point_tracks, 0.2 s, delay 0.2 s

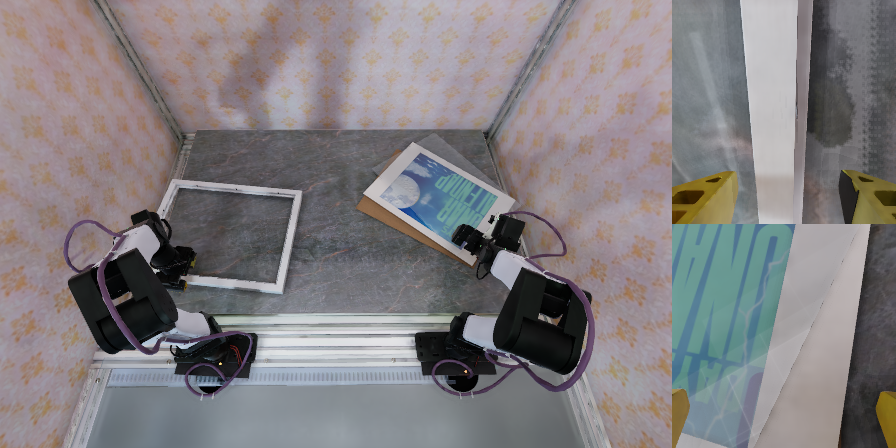R 413 57 907, 16 -12 98, 86 51 -7, 93. L -420 145 861, -4 49 87, 11 -86 49, 52. Camera 852, 0 -49 -87
0: (489.2, 251.9, 0.790)
1: (458.8, 233.5, 0.911)
2: (493.0, 253.1, 0.903)
10: (167.3, 259.0, 0.756)
11: (190.5, 263.8, 0.878)
12: (181.6, 288.1, 0.843)

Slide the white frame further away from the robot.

0: (489.3, 251.8, 0.790)
1: (458.8, 233.5, 0.911)
2: (492.9, 253.1, 0.903)
10: (167.5, 258.6, 0.757)
11: (188.1, 270.7, 0.868)
12: (184.2, 280.8, 0.853)
